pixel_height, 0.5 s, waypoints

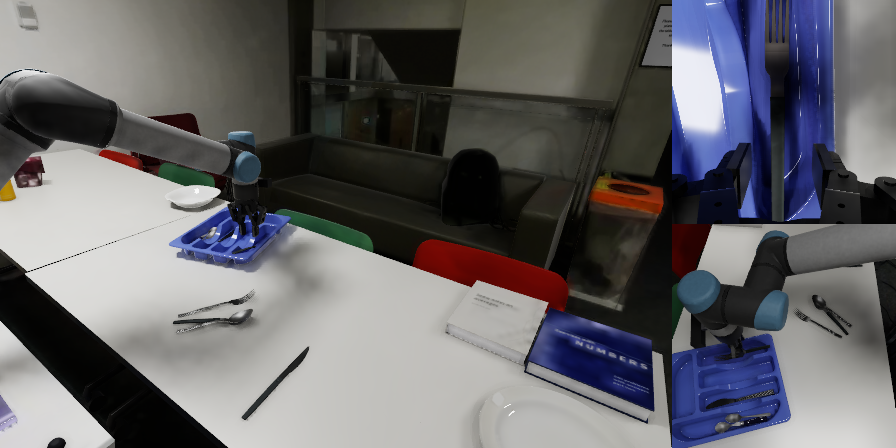R -259 527 1090, 3 99 -11, 92 -7 -38, 37. Camera 616, 1 41 91, 100 -3 0

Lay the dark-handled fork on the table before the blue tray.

R249244042500500501483
